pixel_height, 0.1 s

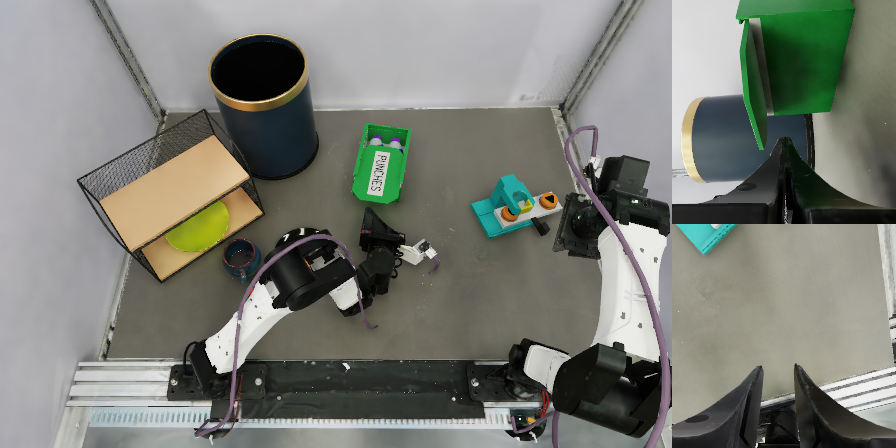R 417 777 376, 14 90 40, 94 1 -34, 26. L 57 907 530, 19 4 98, -5 100 -3, 0. Camera 965, -3 87 48, 100 3 0

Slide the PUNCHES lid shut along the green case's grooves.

R565245187500500500501 L373207078504501494500
